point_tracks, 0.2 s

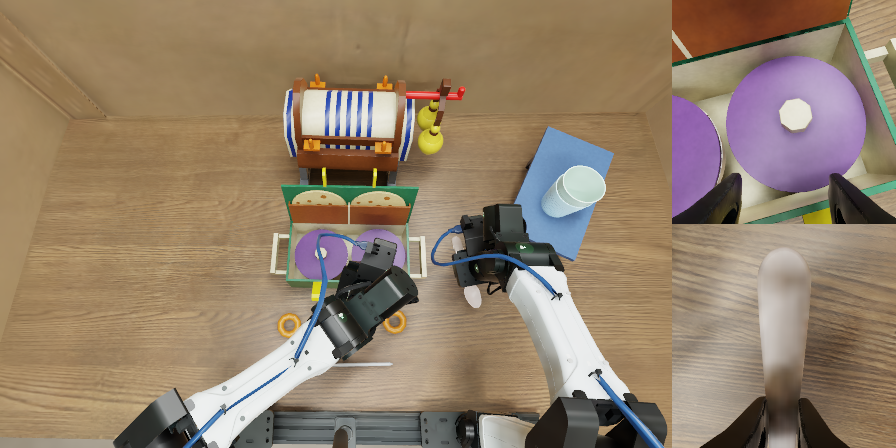R 276 92 777, 1 17 99, 98 -18 3, 14. L 71 93 739, 19 -33 93, 96 28 -10, 42. Camera 869, -3 -33 -94
0: (488.9, 264.1, 0.659)
1: (458.0, 268.8, 0.777)
2: (473.8, 265.9, 0.778)
10: (363.9, 300.9, 0.628)
11: (385.9, 274.4, 0.736)
12: (356.1, 265.5, 0.742)

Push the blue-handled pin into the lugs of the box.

0: (481.4, 257.6, 0.624)
1: (451.1, 262.2, 0.741)
2: (459.8, 258.2, 0.743)
10: (338.1, 314.7, 0.619)
11: (368.2, 294.3, 0.727)
12: (340.9, 278.1, 0.735)
